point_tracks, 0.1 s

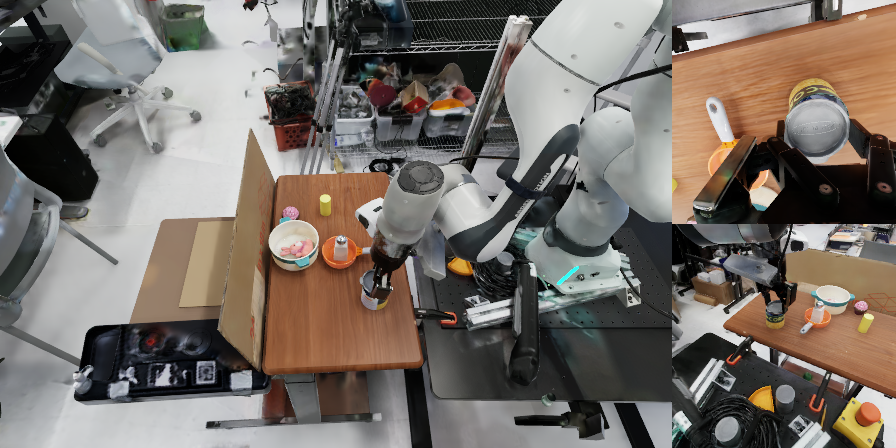R 92 131 861, -12 60 79, -13 78 -61, 65. Camera 824, 0 -63 -78
0: (388.6, 253.3, 0.766)
1: (377.6, 265.7, 0.887)
2: (375.2, 298.5, 0.835)

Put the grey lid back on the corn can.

0: (387.9, 255.6, 0.768)
1: (375.5, 275.4, 0.876)
2: (374.2, 292.7, 0.848)
